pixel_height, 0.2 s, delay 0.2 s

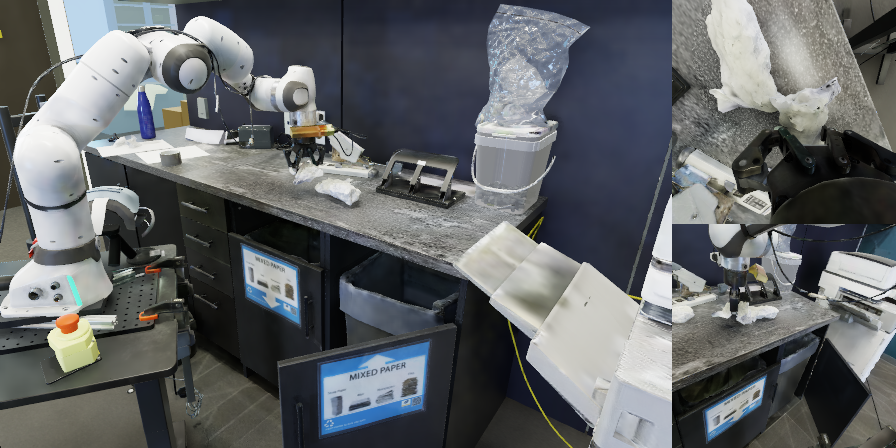R -101 430 1449, 3 100 0, -96 2 -29, 51. Camera 493, 0 39 92, 100 0 0

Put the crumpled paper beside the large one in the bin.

R304174066500500503460
